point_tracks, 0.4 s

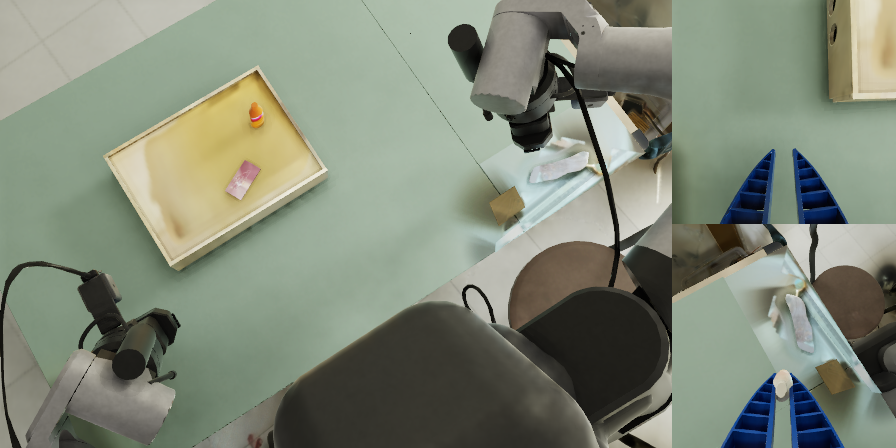R 321 -154 896, 44 15 89, 6 98 -19, 11. L -304 157 879, -20 -13 97, 84 -53 10, 17. Camera 983, 0 -19 -98
0: (523.3, 104.2, 0.789)
1: (532.5, 120.3, 0.899)
2: (535.0, 138.5, 0.893)
10: (132.8, 348.8, 0.763)
11: (155.1, 316.0, 0.881)
12: (134.5, 328.8, 0.877)

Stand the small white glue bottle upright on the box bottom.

0: (477.1, 115.3, 0.786)
1: (489.2, 126.3, 0.896)
2: (493.4, 137.5, 0.893)
10: (132.9, 348.9, 0.763)
11: (155.3, 315.9, 0.881)
12: (134.6, 328.8, 0.877)
